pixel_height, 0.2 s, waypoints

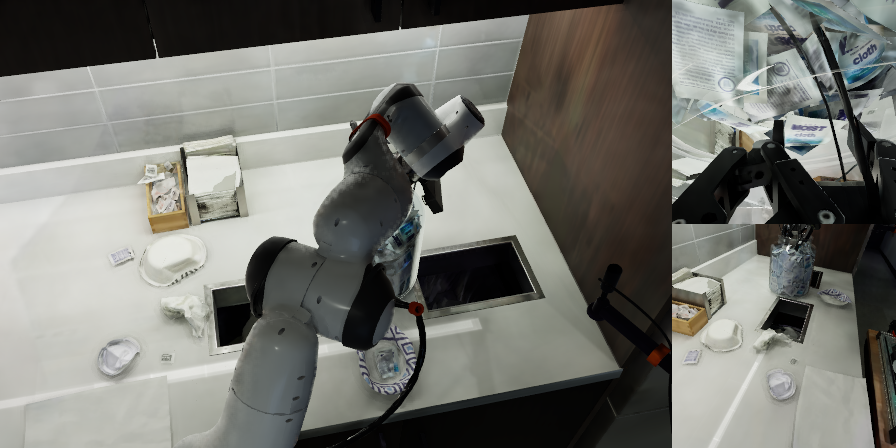R 30 1105 956, -63 77 -4, -7 -11 -99, 52. Camera 1322, 0 77 64, 100 0 0

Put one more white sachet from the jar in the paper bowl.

R352212210501500500500
